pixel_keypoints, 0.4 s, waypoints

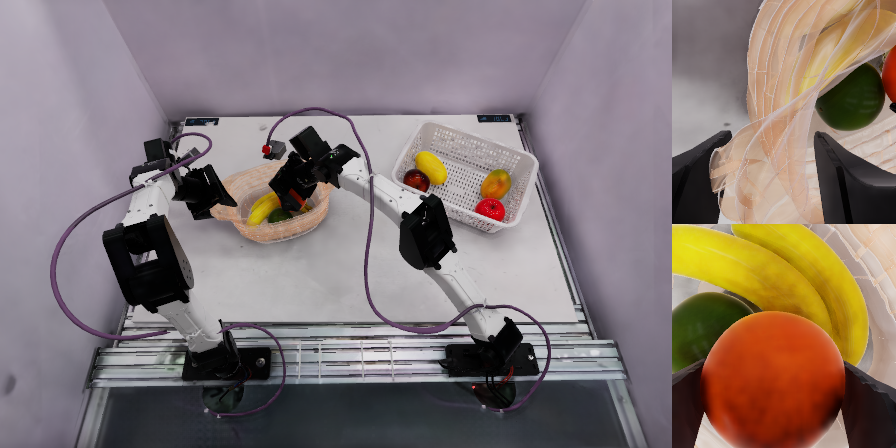R -122 -74 1040, -66 21 72, 38 -74 56, 74. L -286 -44 997, 38 4 93, 82 -48 -31, 51. Camera 949, -2 -51 -86

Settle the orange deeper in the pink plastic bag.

R479451471453473505464452475 L356468500393470506384478494
